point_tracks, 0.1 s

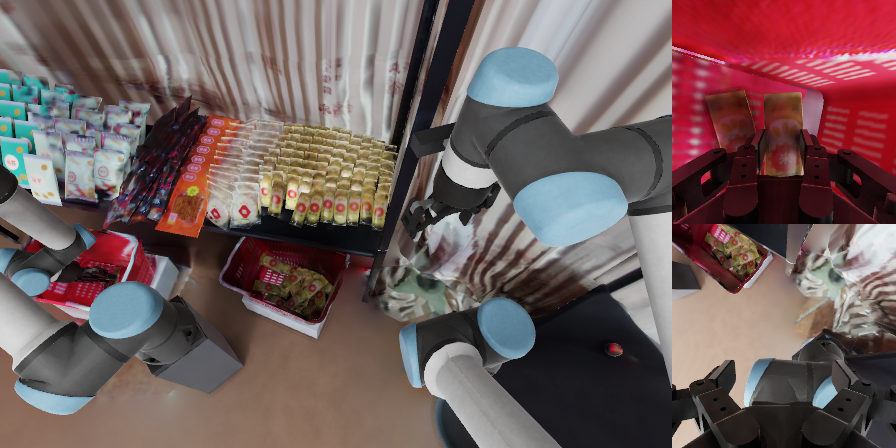R 172 5 602, -1 52 85, 94 -27 18, 85. L -785 187 1247, 53 30 80, 84 -29 -45, 31. Camera 1397, 2 -50 -87
0: (461.9, 182.6, 0.500)
1: (411.0, 236.1, 0.593)
2: (467.2, 218.7, 0.612)
10: (69.6, 271.7, 1.152)
11: (112.6, 276.7, 1.236)
12: (104.3, 280.0, 1.259)

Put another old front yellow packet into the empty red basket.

0: (462.0, 182.6, 0.500)
1: (411.0, 236.0, 0.593)
2: (467.3, 218.6, 0.612)
10: (75.1, 276.1, 1.167)
11: (117.3, 280.8, 1.250)
12: (109.2, 284.1, 1.273)
